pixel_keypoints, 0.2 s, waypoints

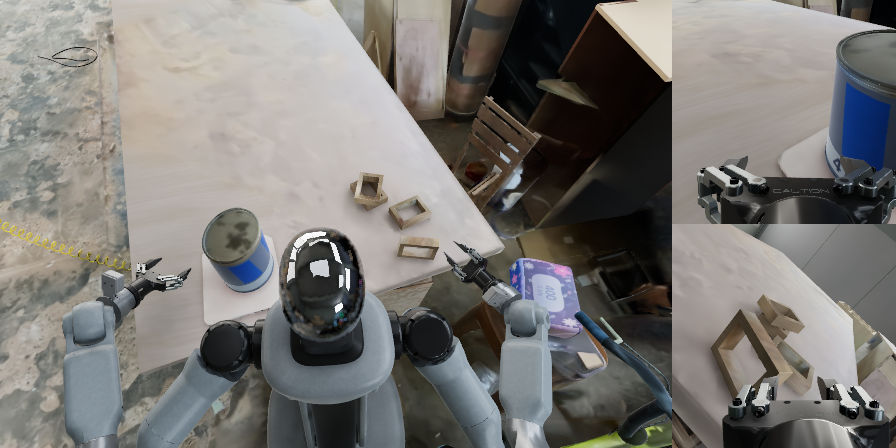R 357 76 1128, -43 -57 70, 57 -77 -28, 45. L -476 117 1084, 29 -37 89, 94 29 -19, 101. Camera 1937, -1 -52 -86

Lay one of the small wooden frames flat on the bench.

R638578512605548506616528503
